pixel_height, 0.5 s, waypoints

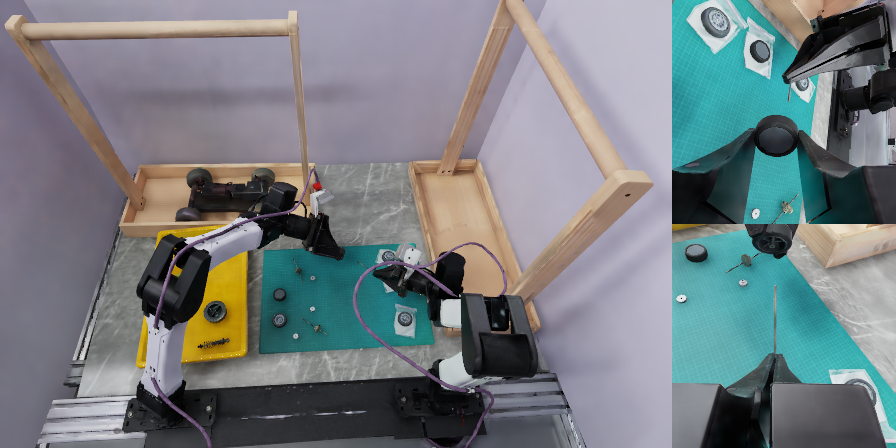R 115 883 453, -89 15 43, 42 -12 90, 1. L 10 844 496, 94 33 -6, 22 -74 -64, 35. Camera 972, 1 82 57, 100 -1 0

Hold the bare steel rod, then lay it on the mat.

R378274089500500500499 L304256103509477559484
